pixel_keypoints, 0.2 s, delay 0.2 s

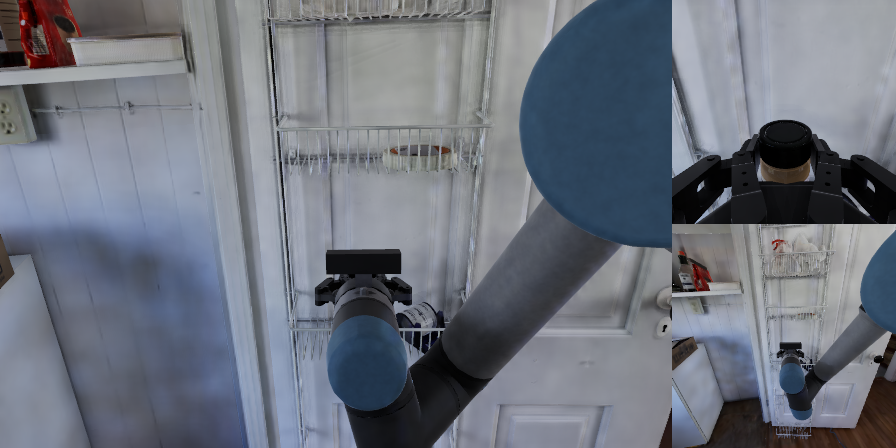R 41 87 708, 4 -16 99, 100 -1 -5, 41. Camera 398, -3 -93 -37

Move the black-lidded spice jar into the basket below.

R527639513520597509533597512
